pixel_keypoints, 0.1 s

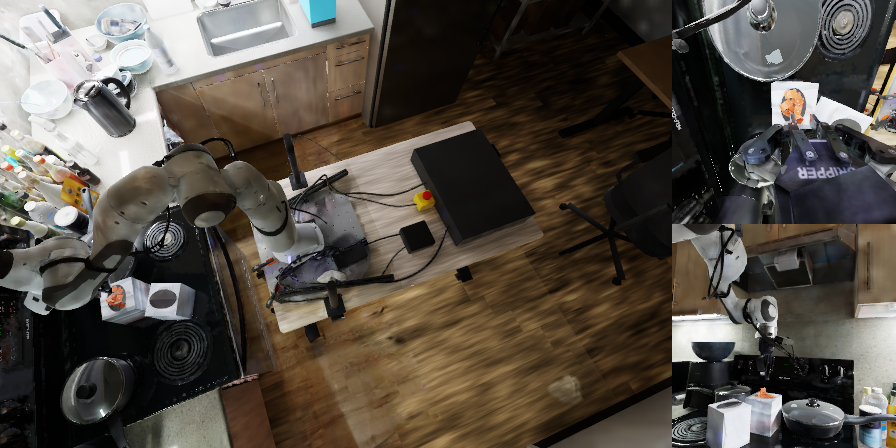R -756 222 1036, 0 37 93, 93 -35 14, 30. Camera 1254, 0 -38 -93

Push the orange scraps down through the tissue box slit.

R238592500257609499276598500
